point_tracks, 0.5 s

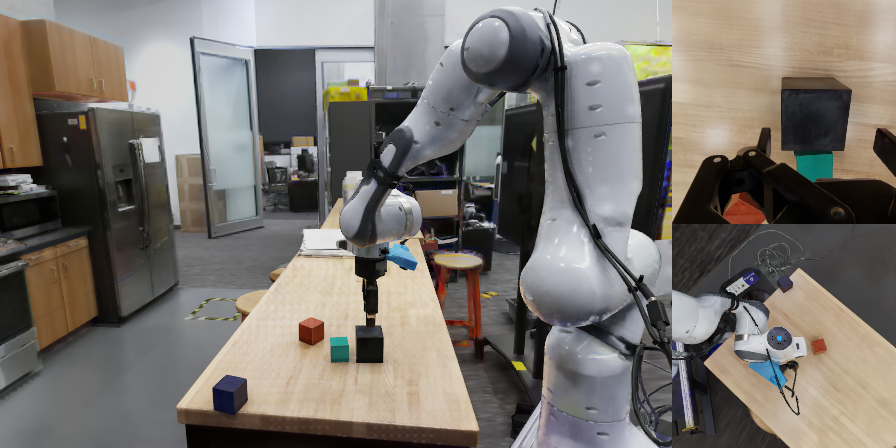R 81 232 999, 0 98 20, -1 20 -98, 88. Camera 529, 0 -98 -20
0: (370.0, 272.3, 0.975)
1: (367.9, 310.4, 1.052)
2: (371.1, 329.3, 0.946)

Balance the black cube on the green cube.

0: (369.2, 295.3, 0.989)
1: (367.3, 331.3, 1.066)
2: (370.3, 352.3, 0.960)
